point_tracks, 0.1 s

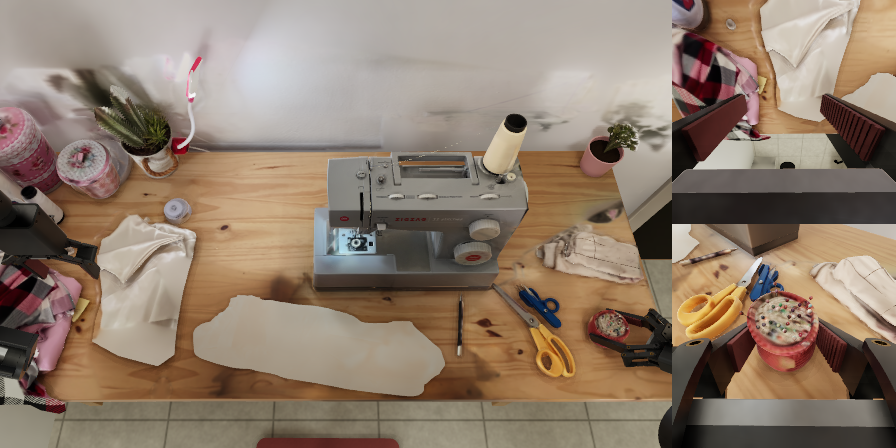R 559 213 1039, -57 -16 81, 67 -66 35, 61. L -489 93 922, 0 48 88, 100 0 0, 86. Camera 1050, 0 -47 -88
0: (667.4, 346.1, 0.942)
1: (594.3, 340.2, 1.025)
2: (612.8, 311.9, 1.053)
10: (38.1, 245.3, 0.816)
11: (100.6, 274.2, 0.922)
12: (43.6, 274.1, 0.922)

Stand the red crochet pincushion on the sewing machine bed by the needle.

0: (667.2, 346.2, 0.943)
1: (594.9, 339.2, 1.026)
2: (612.0, 313.0, 1.052)
10: (38.2, 245.3, 0.817)
11: (100.6, 274.2, 0.922)
12: (43.6, 274.2, 0.922)
